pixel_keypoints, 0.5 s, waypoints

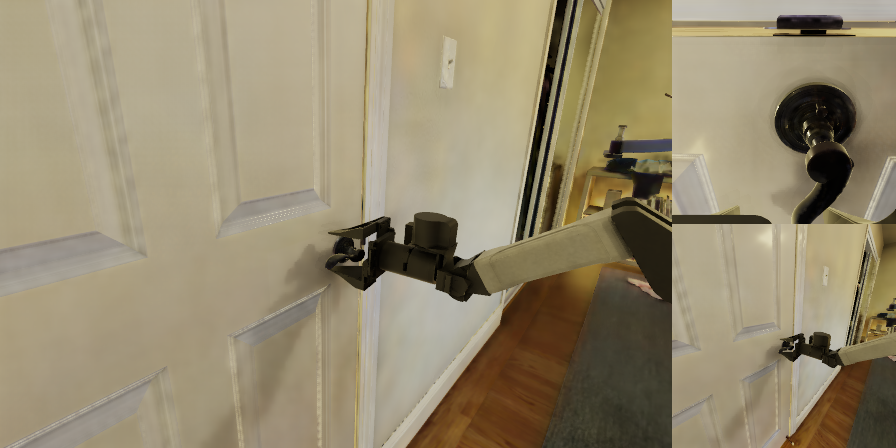R -3 54 654, -83 -19 53, -2 95 30, 73. Camera 393, 0 -95 -30

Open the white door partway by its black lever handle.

R550567507495531519496565497
